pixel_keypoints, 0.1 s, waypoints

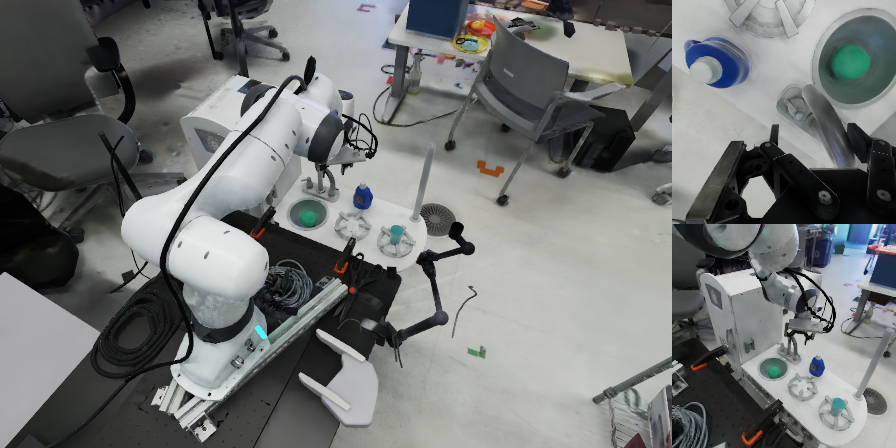R -11 -186 1439, -9 60 80, -96 15 -22, 70. Camera 1154, 0 -62 -78

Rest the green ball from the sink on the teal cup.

R499390499507423498486427500
